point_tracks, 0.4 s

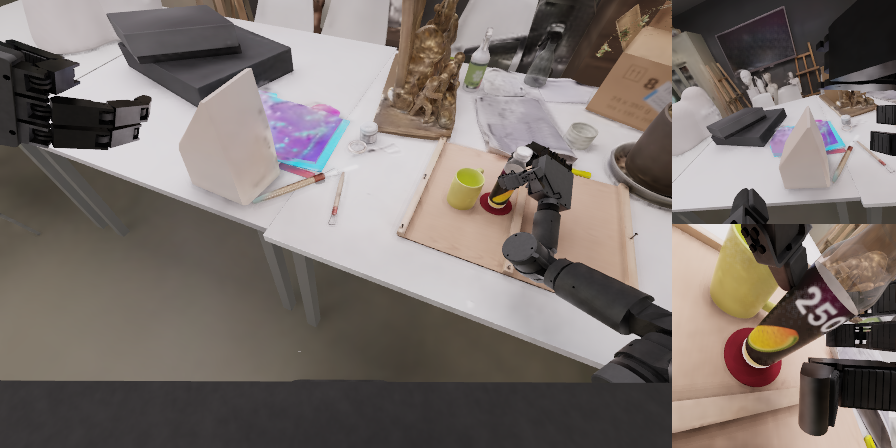R 455 -131 844, -48 -7 87, -76 53 -38, 35, tips -59 -72 131, -70 -116 136, -43 -128 132, -6 -90 64. L -376 -166 432, -29 -38 88, 95 -21 23, 129, tips -61 48 147, -95 192 126, -74 219 119, -11 105 32. Base. Camera 711, -1 -61 -79
0: (558.0, 171.0, 0.739)
1: (514.2, 169.6, 0.854)
2: (502.6, 179.3, 0.834)
3: (-0.059, -0.072, 0.131)
4: (-0.070, -0.116, 0.136)
5: (-0.043, -0.128, 0.132)
6: (-0.006, -0.090, 0.064)
10: (1.6, 105.7, 0.326)
11: (117.9, 94.4, 0.448)
12: (-8.8, 108.2, 0.415)
13: (-0.061, 0.048, 0.147)
14: (-0.095, 0.192, 0.126)
15: (-0.074, 0.219, 0.119)
16: (-0.011, 0.105, 0.032)
base: (0.000, 0.000, 0.000)

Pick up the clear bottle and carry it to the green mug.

0: (557.6, 171.4, 0.740)
1: (517.2, 167.3, 0.861)
2: (498.8, 182.7, 0.828)
3: (-0.059, -0.071, 0.132)
10: (1.3, 105.2, 0.326)
11: (117.9, 94.1, 0.448)
12: (-9.3, 107.9, 0.414)
13: (-0.062, 0.047, 0.147)
